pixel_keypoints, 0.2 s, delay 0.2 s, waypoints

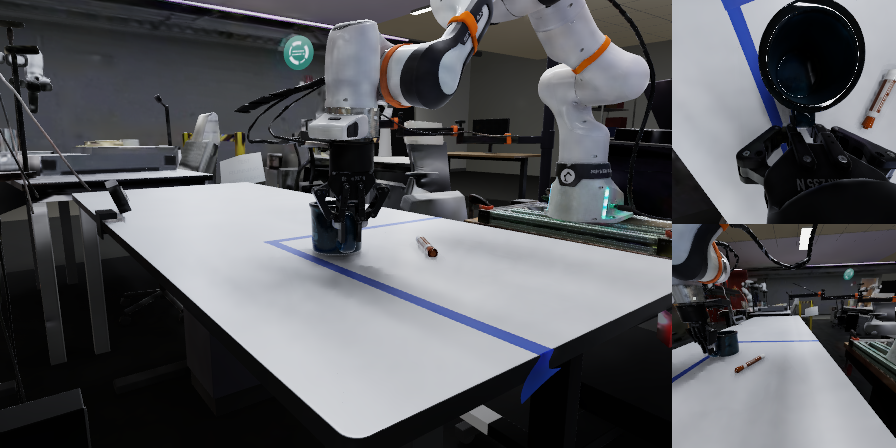R 24 19 813, -2 96 28, 97 -5 25, 26. Camera 218, -1 -98 -19

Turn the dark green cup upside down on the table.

R532414521524514517534513515
